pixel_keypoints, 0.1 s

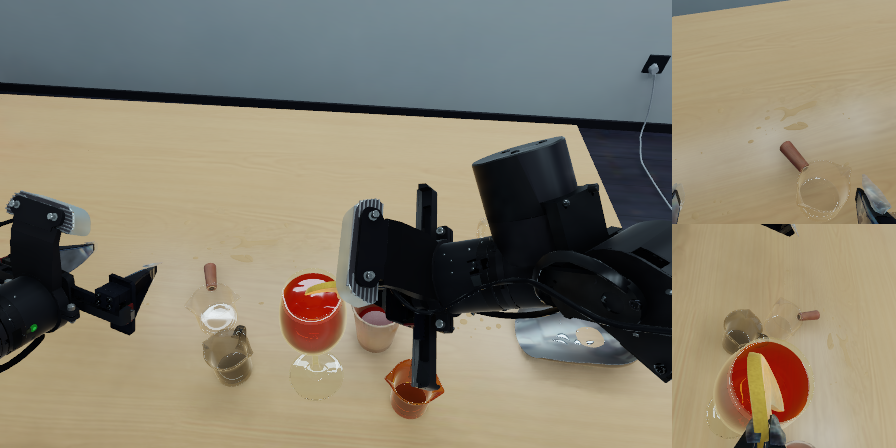R 18 61 433, -77 17 62, 9 -92 37, 6. L -251 44 520, 33 -32 89, 93 27 -25, 87. Camera 605, 0 -68 -74

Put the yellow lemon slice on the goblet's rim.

R638584515519618516521585512 L183636500323579499244537501
